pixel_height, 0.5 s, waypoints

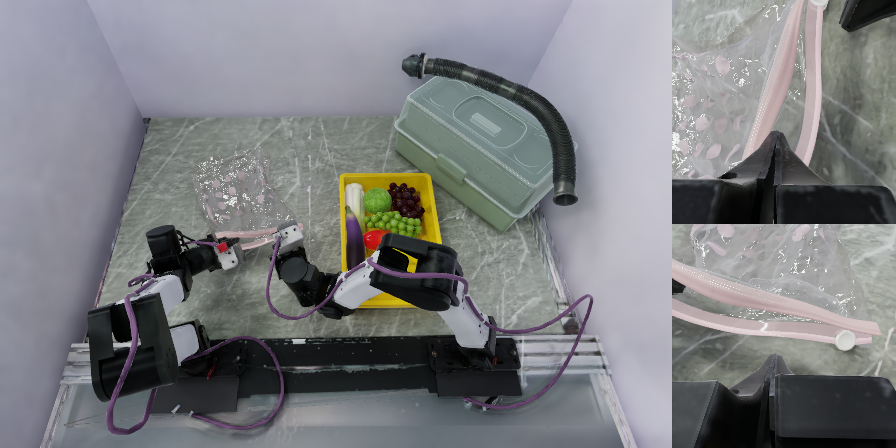R -127 890 459, -48 20 85, 87 2 49, 0. L -231 876 469, 70 34 63, 36 59 -72, 1. Camera 942, 1 86 51, 100 -1 0

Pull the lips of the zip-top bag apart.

R275240016499498495500 L235240066500500500499
